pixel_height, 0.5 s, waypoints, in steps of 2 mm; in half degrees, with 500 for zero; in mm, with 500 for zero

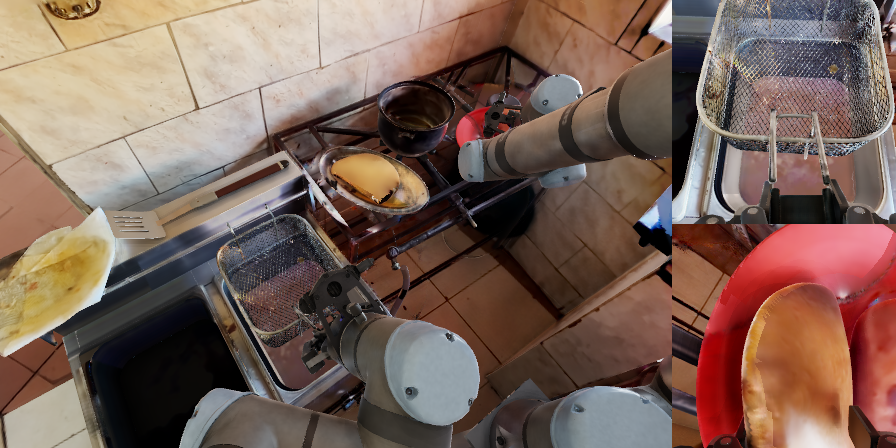R 461 671 699, 21 87 45, 36 -49 79, 66. L -9 582 198, -30 86 41, 80 -1 61, 40. Camera 1562, 0 82 57, 100 0 0

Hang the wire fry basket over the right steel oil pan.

R520140478500500500499 L329328490500500500460
